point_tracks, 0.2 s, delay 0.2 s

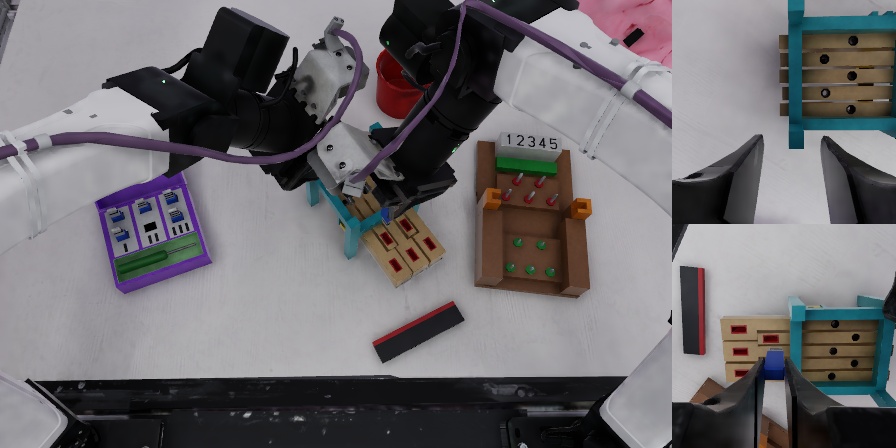R 60 -21 600, -48 61 64, -53 -78 35, 14. L -36 -85 660, 54 -4 84, 56 76 -33, 43. Camera 699, 1 -40 -92
0: (454.1, 130.1, 0.524)
1: (397.2, 217.3, 0.594)
2: (380.6, 194.8, 0.606)
10: (240.5, 148.2, 0.560)
11: (321.1, 174.9, 0.650)
12: (293.8, 138.4, 0.671)

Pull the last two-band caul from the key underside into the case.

0: (471.0, 85.9, 0.503)
1: (382.9, 173.1, 0.545)
2: (375.0, 159.4, 0.555)
10: (137.3, 151.5, 0.535)
11: (253.3, 151.5, 0.593)
12: (228.7, 123.6, 0.622)
